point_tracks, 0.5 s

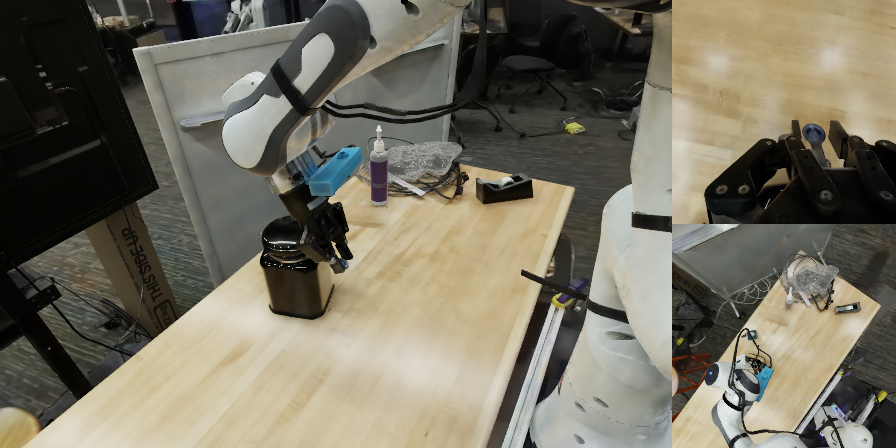R 11 67 716, 47 82 33, -41 54 -74, 32. Camera 599, -6 -81 -58
0: (309.5, 206.3, 0.676)
1: (347.2, 252.3, 0.735)
2: (336.0, 269.5, 0.697)

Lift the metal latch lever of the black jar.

0: (300.7, 195.5, 0.661)
1: (333.7, 241.7, 0.736)
2: (319.7, 262.3, 0.691)
